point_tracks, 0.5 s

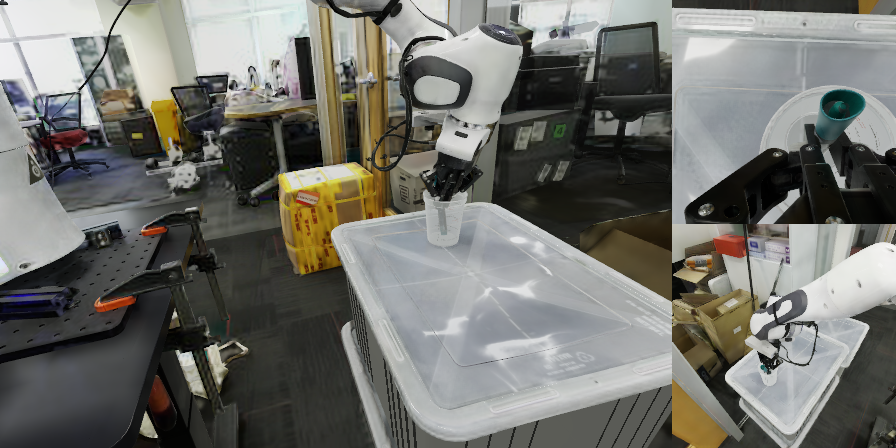R 231 -49 770, -4 68 73, 97 -15 19, 16. Camera 386, -9 -91 -42
0: (457.6, 156.6, 0.683)
1: (434.1, 202.8, 0.767)
2: (449.0, 200.5, 0.774)

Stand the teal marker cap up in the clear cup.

0: (458.7, 157.7, 0.683)
1: (439.6, 203.5, 0.769)
2: (447.9, 202.0, 0.773)
